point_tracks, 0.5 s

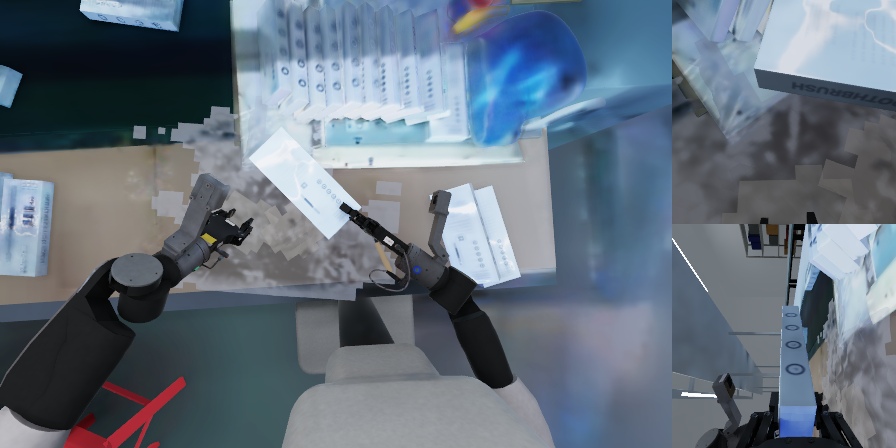R 21 -27 572, -81 -58 3, 1 4 100, 29. L -212 -13 642, 25 -39 89, 85 53 -1, 36. Camera 701, 0 -2 -100
0: (396.7, 246.1, 0.568)
1: (346.9, 209.0, 0.547)
2: (346.3, 211.1, 0.596)
10: (203.9, 242.5, 0.536)
11: (250.3, 225.0, 0.642)
12: (228.7, 211.5, 0.642)

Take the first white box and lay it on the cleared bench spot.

0: (390.5, 241.1, 0.566)
1: (339.9, 205.0, 0.551)
2: (339.6, 206.5, 0.585)
10: (187.5, 249.8, 0.504)
11: (250.7, 223.6, 0.579)
12: (229.1, 212.1, 0.600)
